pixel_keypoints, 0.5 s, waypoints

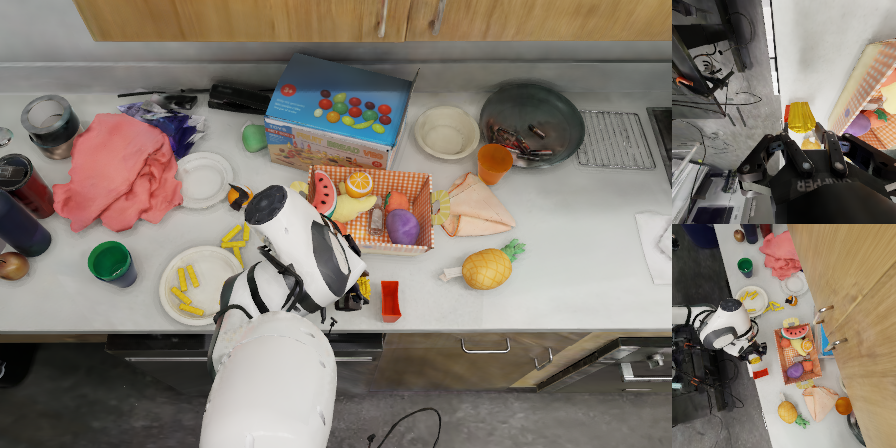R 49 119 998, 42 43 80, 2 -89 46, 51. Camera 1073, 0 -46 -89

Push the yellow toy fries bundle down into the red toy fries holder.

R505559501544602498544578479
